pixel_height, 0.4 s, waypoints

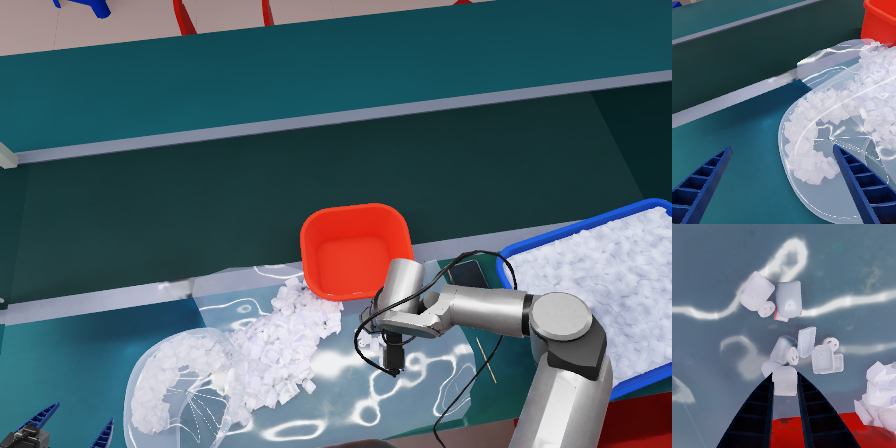R 113 1072 237, 0 100 0, -100 0 -4, 20. L -465 908 36, 18 57 80, 97 4 -25, 102. Camera 1115, 0 90 43, 100 0 0

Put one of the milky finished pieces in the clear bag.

R332348137514455520480
